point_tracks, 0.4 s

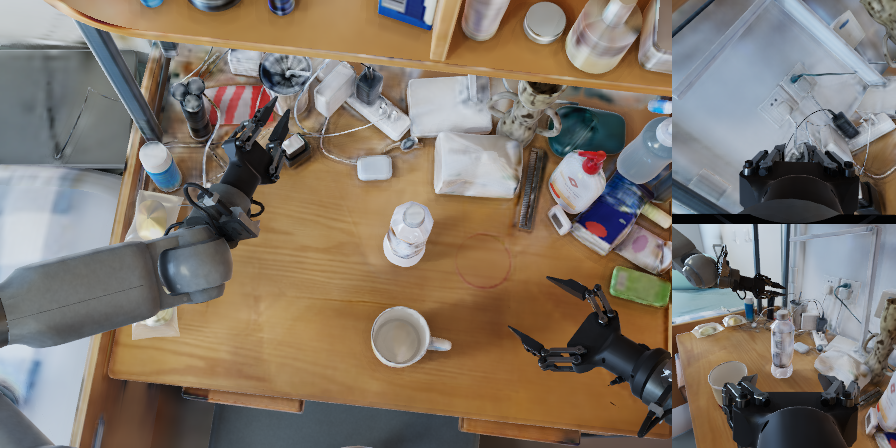R 268 109 1149, -68 -42 60, 64 -75 20, 89. L -83 -170 1230, 36 -80 48, 59 60 54, 29. Camera 1330, 0 -26 -97
0: (607.4, 348.1, 1.076)
1: (507.3, 334.4, 1.138)
2: (554.2, 273.6, 1.159)
10: (245.7, 171.1, 1.172)
11: (290.0, 119.4, 1.243)
12: (269.2, 97.2, 1.217)

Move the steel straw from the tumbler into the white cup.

0: (607.4, 348.2, 1.076)
1: (507.3, 334.6, 1.138)
2: (554.2, 273.6, 1.160)
10: (265.5, 140.3, 1.201)
11: (307.4, 91.4, 1.272)
12: (287.9, 69.5, 1.246)
